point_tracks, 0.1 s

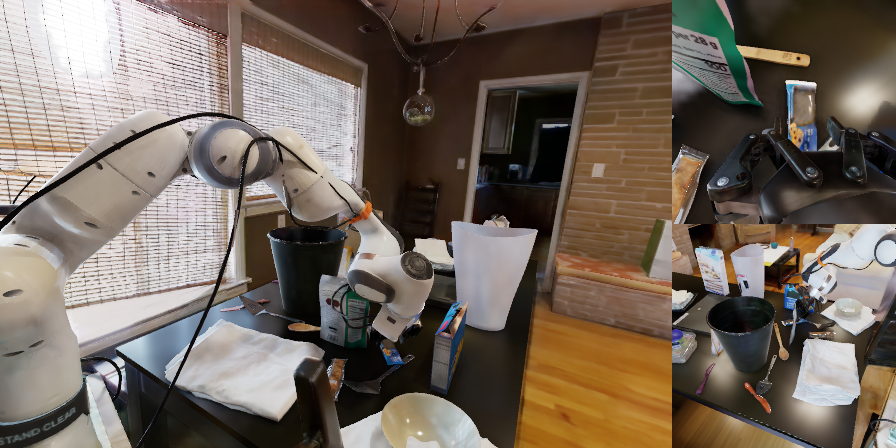R 148 324 906, -6 70 71, 99 -5 13, 64. Camera 534, 3 -98 -20
0: (398.1, 320.2, 0.820)
1: (374.8, 342.9, 0.900)
2: (404.4, 339.8, 0.912)

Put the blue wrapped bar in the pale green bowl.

0: (399.6, 321.0, 0.823)
1: (376.3, 342.5, 0.906)
2: (405.8, 339.7, 0.916)
